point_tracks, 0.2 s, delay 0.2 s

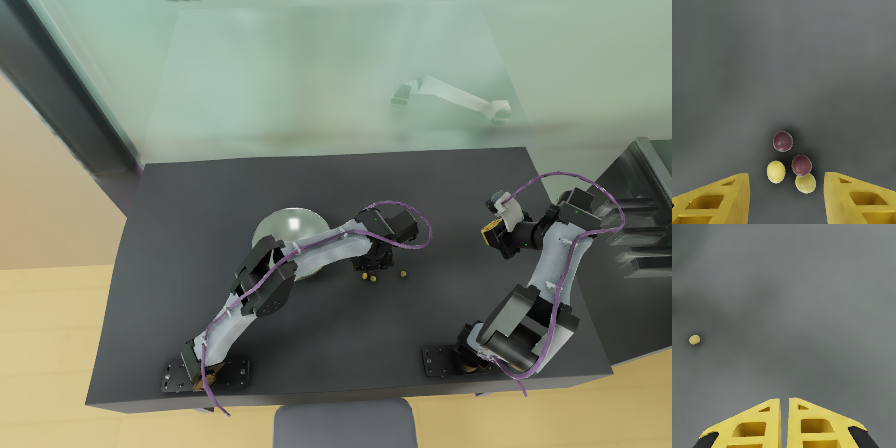R 354 17 911, -47 -6 88, 73 -59 35, 0. L 84 99 1019, -1 31 95, 100 -6 3, 33. Camera 986, 0 -51 -86
0: (534.2, 236.0, 0.805)
1: (484.5, 234.0, 0.907)
2: (489.5, 228.9, 0.914)
10: (372.7, 250.9, 0.905)
11: (378.2, 261.3, 1.020)
12: (358.0, 262.6, 1.018)

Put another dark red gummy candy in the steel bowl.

0: (534.1, 236.1, 0.805)
1: (484.4, 234.1, 0.907)
2: (489.4, 229.0, 0.914)
10: (371.9, 251.8, 0.907)
11: (376.4, 260.7, 1.023)
12: (356.1, 262.4, 1.020)
